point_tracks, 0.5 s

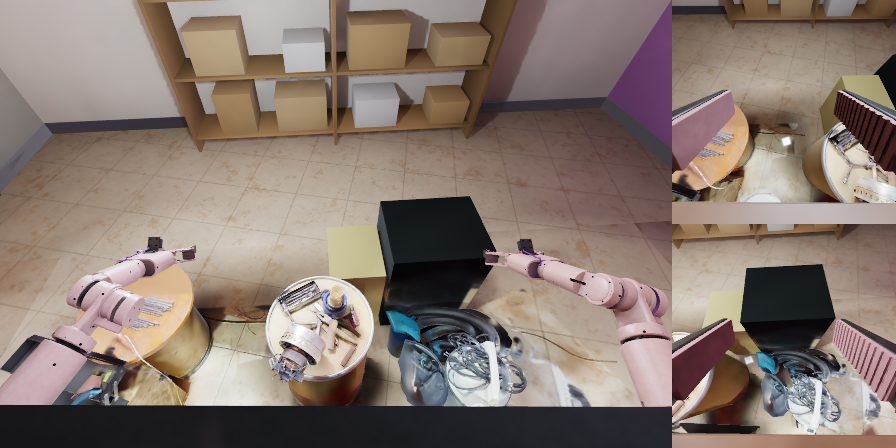R 449 79 874, -2 -11 99, 100 -1 2, 81. L -431 69 878, 1 -15 99, 100 -4 -2, 81. Base. Camera 1139, -1 -65 -76
0: (527.6, 262.7, 0.755)
1: (482.1, 252.9, 0.873)
2: (518.9, 252.6, 0.875)
10: (153.9, 260.7, 0.759)
11: (197.3, 248.7, 0.877)
12: (160.7, 249.9, 0.879)
base: (0.000, 0.000, 0.000)

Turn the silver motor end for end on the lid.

0: (527.6, 262.7, 0.754)
1: (482.1, 252.8, 0.873)
2: (518.9, 252.5, 0.875)
10: (206.9, 276.7, 0.797)
11: (247.9, 272.5, 0.905)
12: (215.2, 272.1, 0.924)
base: (0.000, 0.000, 0.002)
